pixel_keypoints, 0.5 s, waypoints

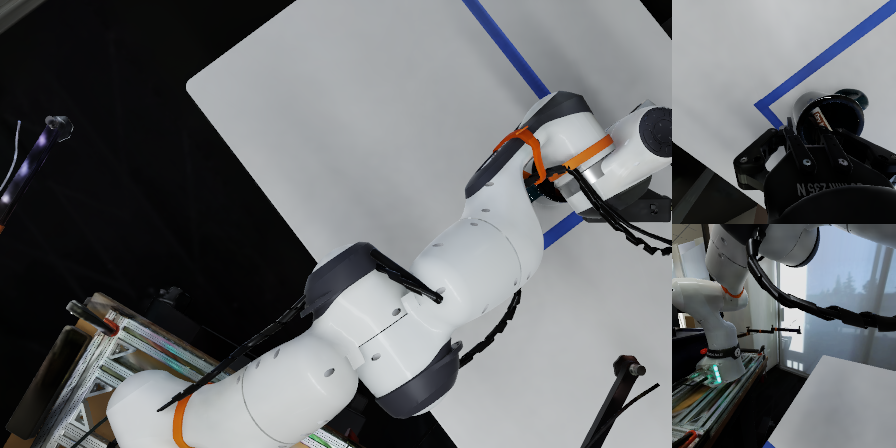R 425 -87 1476, -2 10 99, -100 0 -2, 33. Camera 1533, 1 -10 -100

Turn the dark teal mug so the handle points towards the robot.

R782398462773418465742418465
